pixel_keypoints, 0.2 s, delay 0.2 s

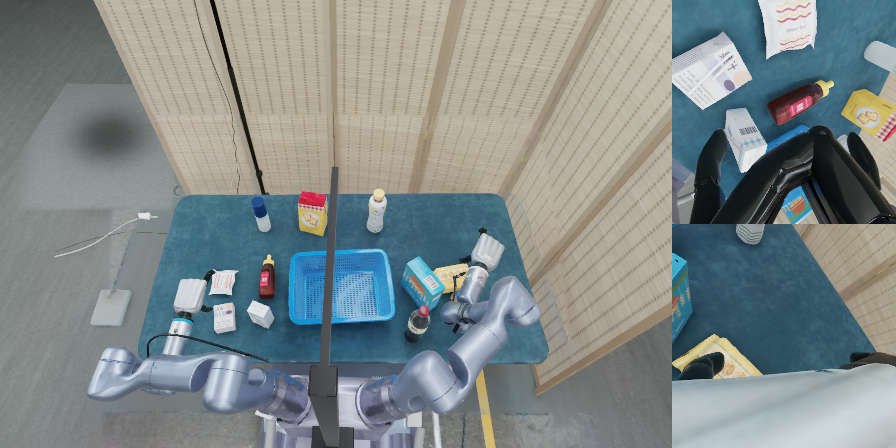R 441 74 1263, -28 -15 95, 56 -83 3, 103, tips -18 70 139, -23 158 140, -29 79 91, -40 82 72, -55 80 61. L -400 216 1240, 46 9 88, 7 -100 7, 102, tips 21 69 138, 32 158 137, 32 78 86, 43 81 68, 57 78 58. Camera 1325, -1 -56 -83

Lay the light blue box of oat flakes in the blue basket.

R646543511611554507635514515
